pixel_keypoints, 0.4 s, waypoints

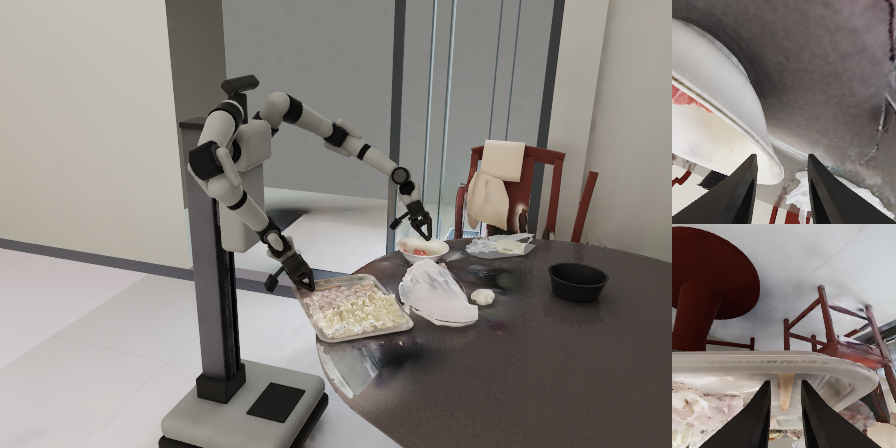R -77 192 1820, 50 74 45, -31 -34 89, 19. L 325 48 2098, 38 92 -13, 29 1 96, 32. Camera 820, 0 -94 -34

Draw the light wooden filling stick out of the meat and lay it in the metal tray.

R455544497478590495473581499 L576468501591514503588514498
